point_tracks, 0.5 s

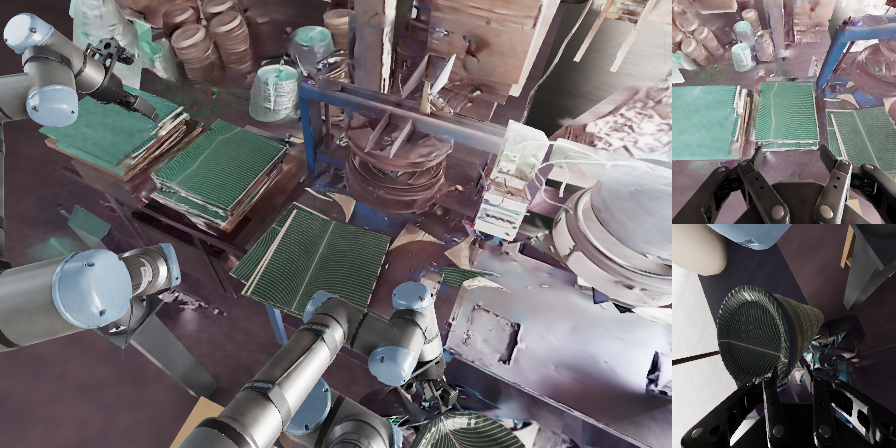R 231 407 872, 27 86 44, -51 -26 82, 45. L -498 -287 980, 20 19 96, 89 38 -26, 88. Camera 1061, 0 -61 -79
0: (427.4, 363.9, 0.820)
1: (446.3, 409.4, 0.845)
2: (426.0, 391.3, 0.899)
10: (107.9, 88.9, 0.864)
11: (160.0, 119.9, 0.965)
12: (128.7, 107.4, 0.994)

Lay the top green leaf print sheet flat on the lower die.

0: (433.7, 367.7, 0.794)
1: (447.5, 406.2, 0.843)
2: (425.0, 386.1, 0.889)
